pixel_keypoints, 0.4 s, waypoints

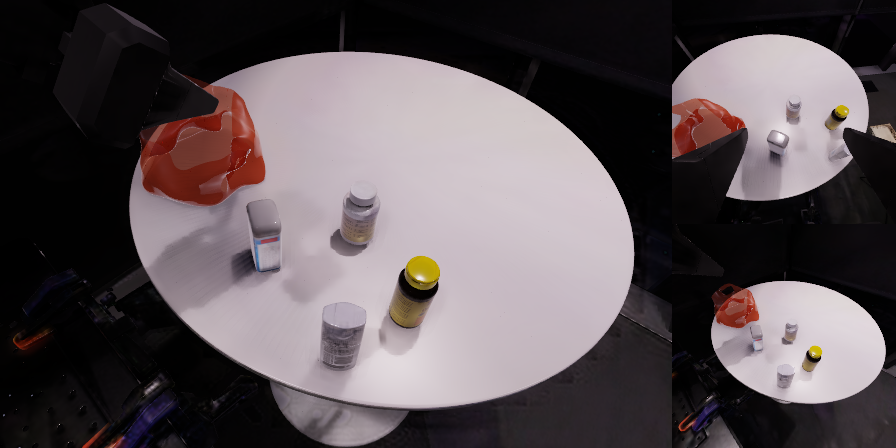R -126 -112 296, 54 5 84, 68 57 -47, 86. Camera 478, 6 -66 -75

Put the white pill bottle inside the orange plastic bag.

R383250933436312793498382838
